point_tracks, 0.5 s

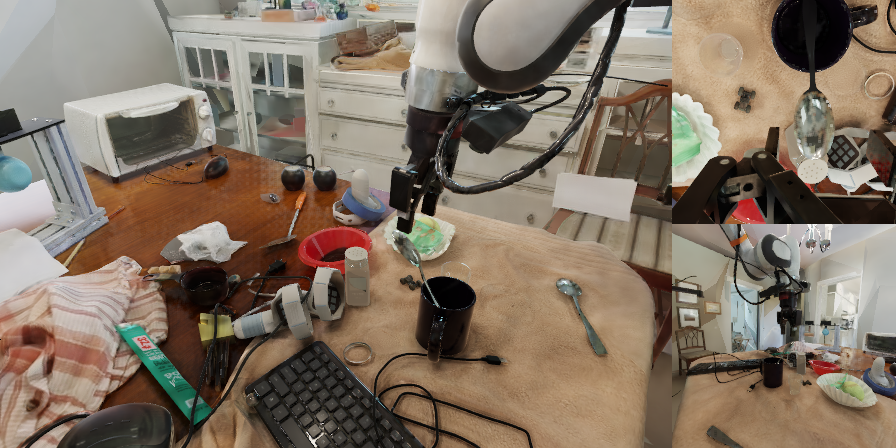R 120 -8 619, -6 86 51, -64 36 -68, 66. Camera 518, -2 -86 -51
0: (431.0, 141.3, 0.557)
1: (430.9, 208.9, 0.648)
2: (401.4, 229.8, 0.589)

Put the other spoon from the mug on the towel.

0: (429.6, 166.4, 0.580)
1: (425.6, 229.5, 0.670)
2: (397.6, 249.5, 0.609)
